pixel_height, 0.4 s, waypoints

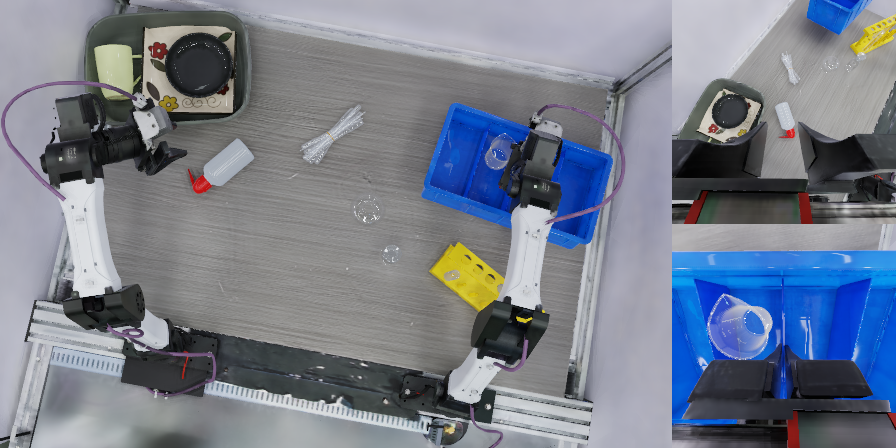R 382 1408 271, 17 89 43, 94 -2 -34, 2. L -285 1233 308, 80 49 34, 40 -2 -92, 48. Camera 1526, 1 99 12, 100 -1 0

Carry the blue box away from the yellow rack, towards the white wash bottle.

R517168151511499498498 L176139293500500500501
